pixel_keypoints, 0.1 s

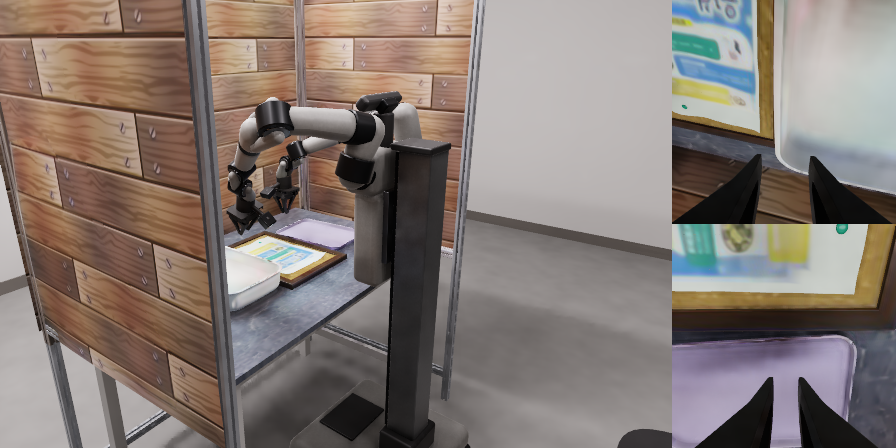R -192 -52 1909, 0 94 35, -80 -20 56, 15. L -293 17 1604, -16 76 63, -56 46 -69, 29. Base. Camera 739, 0 -94 -34

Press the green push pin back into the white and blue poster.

R451432502457479500448475503 L410464500402514498415502502 B500500500
